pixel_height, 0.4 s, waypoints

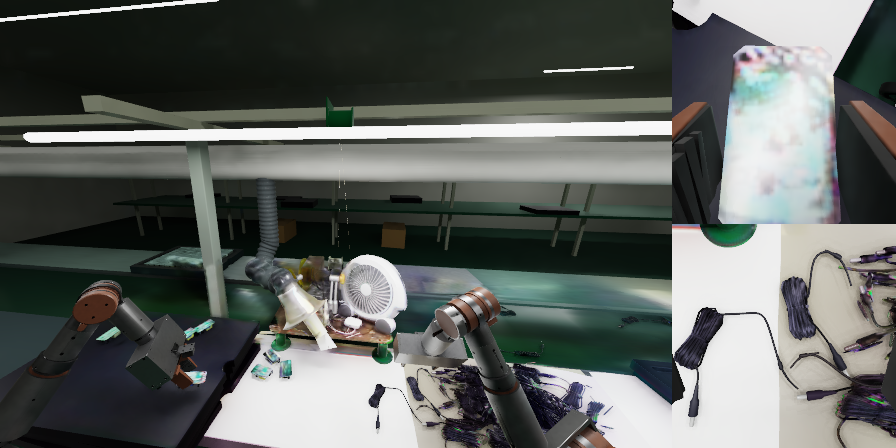R 221 509 500, 6 85 53, 99 0 -12, 72. L -381 522 472, 38 91 16, 36 1 -93, 38. Base. Camera 692, 0 25 97, 100 0 0

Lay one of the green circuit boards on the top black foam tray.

R418362183 L162391152505551474462 B500500501
